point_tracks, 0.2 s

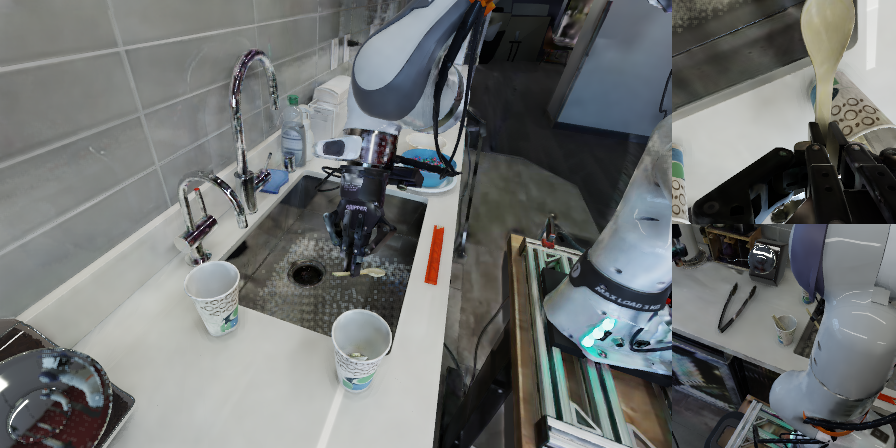R 27 72 539, -13 98 14, 79 18 -59, 10. Camera 692, 6 -79 -61
0: (362.1, 195.6, 0.523)
1: (344.7, 265.3, 0.548)
2: (359.6, 270.1, 0.531)

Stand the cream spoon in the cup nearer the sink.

0: (386.9, 183.3, 0.468)
1: (363.2, 263.7, 0.469)
2: (376.4, 267.0, 0.459)
